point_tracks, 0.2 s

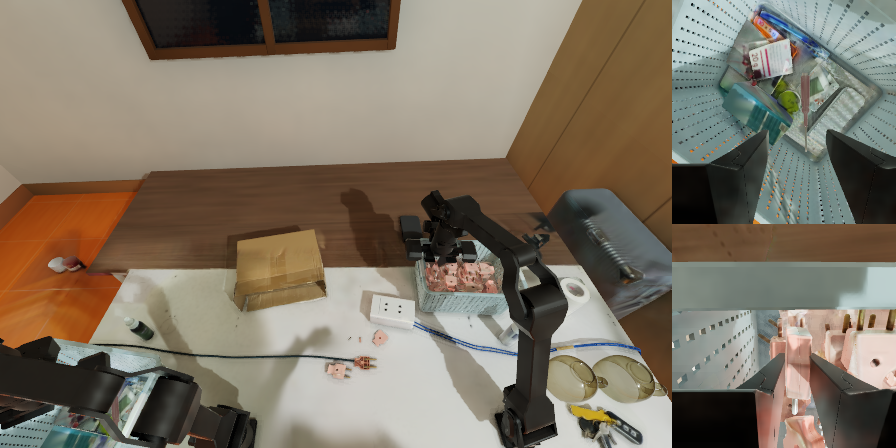R 292 120 857, 4 64 77, 100 3 -8, 12. L -507 331 539, -17 64 75, 88 -25 41, 40. Camera 817, -3 -66 -75
0: (444.4, 240.4, 0.765)
1: (428.8, 264.2, 0.858)
2: (439.8, 264.6, 0.856)
10: (23.5, 387.3, 0.449)
11: (84.7, 392.9, 0.551)
12: (44.1, 409.2, 0.527)

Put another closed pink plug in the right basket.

0: (444.4, 241.1, 0.766)
1: (426.4, 264.6, 0.860)
2: (442.4, 265.3, 0.856)
10: (23.4, 387.3, 0.449)
11: (84.5, 392.9, 0.551)
12: (44.1, 409.1, 0.527)
